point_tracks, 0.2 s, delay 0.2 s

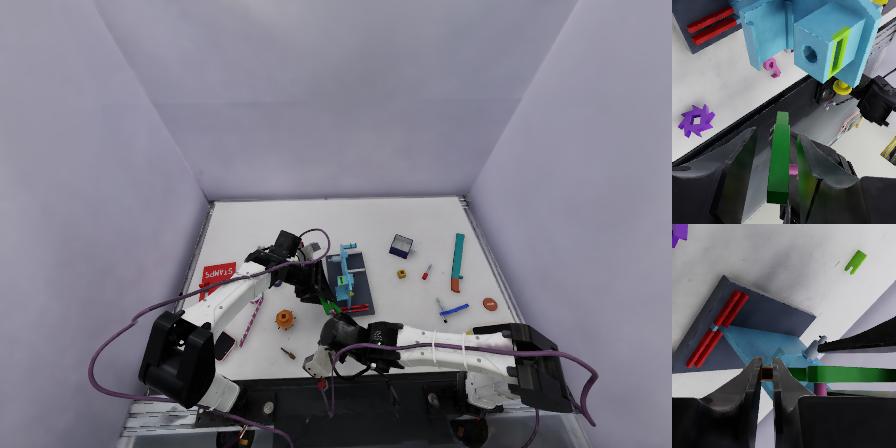R 2 268 736, -44 15 89, -64 -74 -19, 10. L -25 211 753, 72 40 56, 69 -46 -55, 33. Camera 878, 0 -62 -79
0: (358.6, 328.7, 0.630)
1: (340.0, 323.6, 0.739)
2: (333.2, 316.4, 0.734)
10: (293.2, 286.6, 0.686)
11: (333.7, 295.1, 0.739)
12: (321.3, 300.8, 0.768)

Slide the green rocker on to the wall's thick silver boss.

0: (358.7, 329.1, 0.629)
1: (338.4, 323.1, 0.736)
2: (333.8, 318.3, 0.732)
10: (280.7, 281.8, 0.663)
11: (323.4, 290.6, 0.717)
12: (310.8, 296.7, 0.746)
